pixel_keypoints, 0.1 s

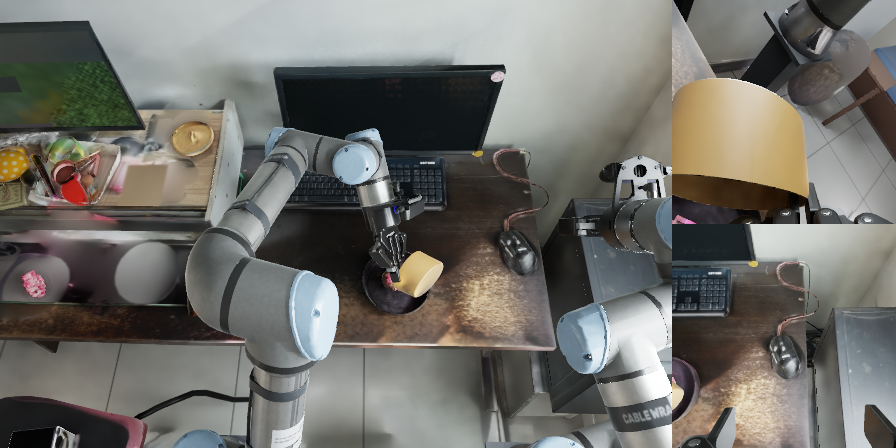R 445 3 964, 6 1 100, 100 -1 -6, 88. L 133 115 1228, 25 96 15, -55 27 -79, 8. Camera 1292, -5 -50 -87

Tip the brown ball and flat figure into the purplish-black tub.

L559503460563582485566575481
